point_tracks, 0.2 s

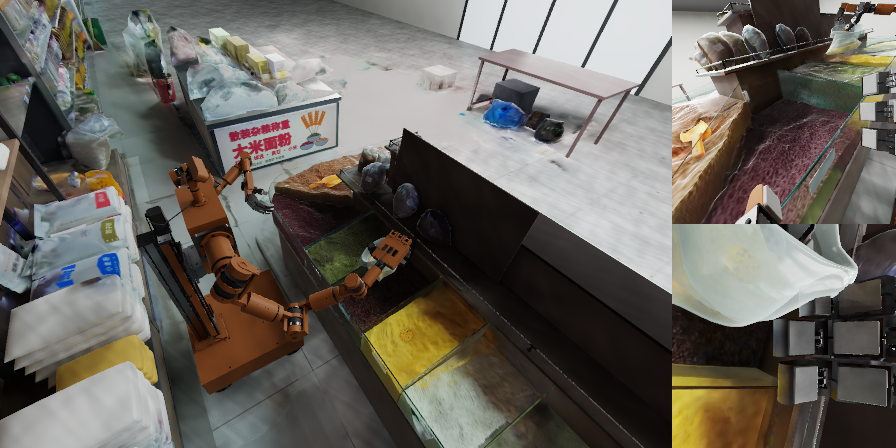R 277 146 1560, 14 55 83, -99 4 14, 0, tips -142 -59 122, -116 -76 104, -71 -82 95, -52 -108 84. L -453 -188 2089, 80 -5 60, 58 32 -75, 121, tips -132 38 143, -216 178 107, -191 209 105, -161 233 94. Base. Head 0 41. Camera 1517, 0 -72 -69
0: (392.7, 241.4, 1.461)
1: (394.5, 253.6, 1.558)
2: (390.3, 253.7, 1.561)
3: (-0.142, -0.059, 0.122)
4: (-0.116, -0.076, 0.104)
5: (-0.071, -0.082, 0.095)
6: (-0.052, -0.108, 0.084)
10: (249.6, 195.4, 2.018)
11: (271.8, 198.3, 2.036)
12: (262.8, 192.8, 2.142)
13: (-0.132, 0.038, 0.143)
14: (-0.216, 0.178, 0.107)
15: (-0.191, 0.209, 0.105)
16: (-0.161, 0.233, 0.094)
base: (0.000, 0.000, 0.000)
head: (0.000, 0.717)

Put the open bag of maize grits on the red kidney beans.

0: (396.5, 246.2, 1.434)
1: (398.8, 258.3, 1.530)
2: (394.6, 258.3, 1.534)
3: (-0.141, -0.059, 0.123)
4: (-0.116, -0.074, 0.098)
5: (-0.072, -0.082, 0.096)
6: (-0.053, -0.108, 0.085)
10: (250.0, 195.5, 2.018)
11: (272.1, 198.2, 2.038)
12: (263.0, 192.8, 2.143)
14: (-0.216, 0.177, 0.107)
15: (-0.191, 0.208, 0.106)
base: (0.000, 0.000, -0.009)
